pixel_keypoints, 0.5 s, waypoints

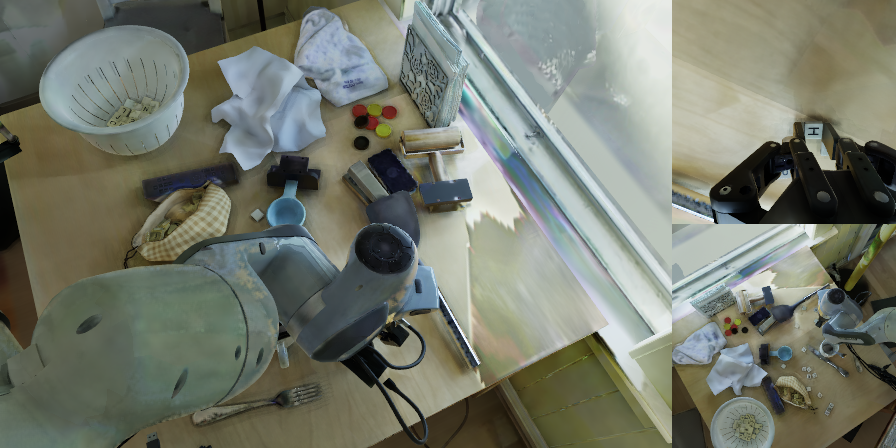R 55 177 902, 0 44 90, -77 -58 28, 27. Camera 897, 1 -45 -89

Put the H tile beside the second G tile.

R537616505544663502520636504
